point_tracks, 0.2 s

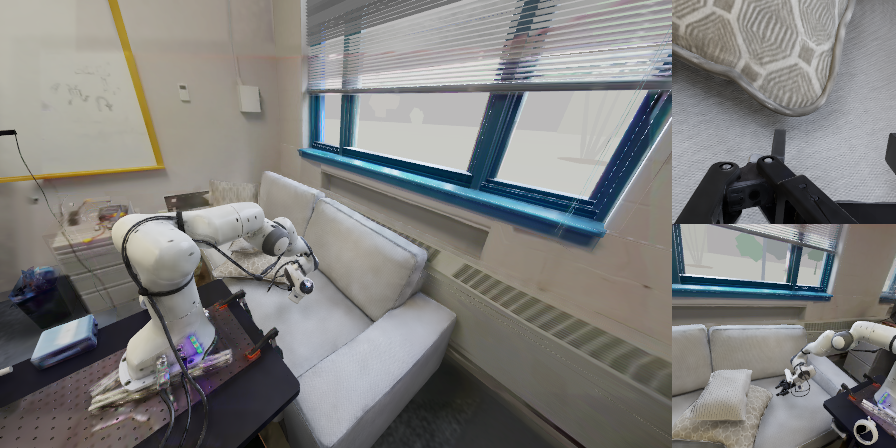R -234 382 1390, -29 25 92, 94 -12 33, 70. Camera 1000, 4 -90 -44
0: (300.6, 286.5, 1.279)
1: (290.3, 288.0, 1.375)
2: (305.0, 284.9, 1.405)

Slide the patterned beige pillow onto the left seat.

0: (298.5, 285.2, 1.287)
1: (288.4, 286.7, 1.383)
2: (303.0, 283.6, 1.412)
